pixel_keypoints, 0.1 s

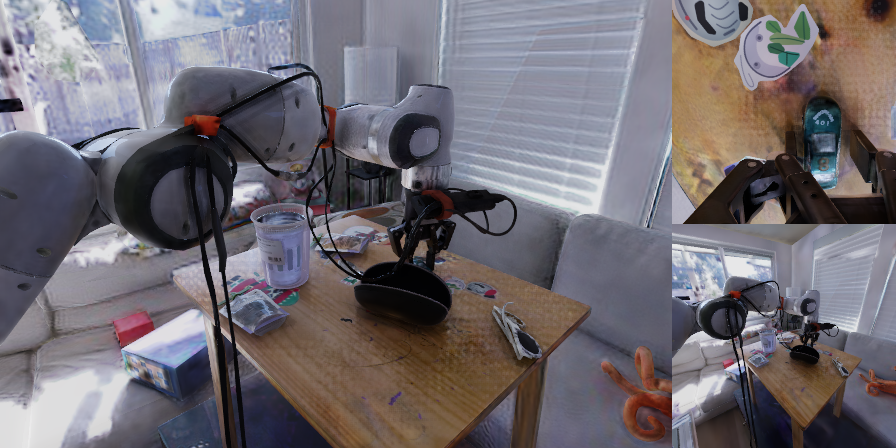R 169 86 838, 2 92 38, -95 14 -29, 45. Camera 415, -2 -92 -38

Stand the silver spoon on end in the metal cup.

R587468492599548494567557491
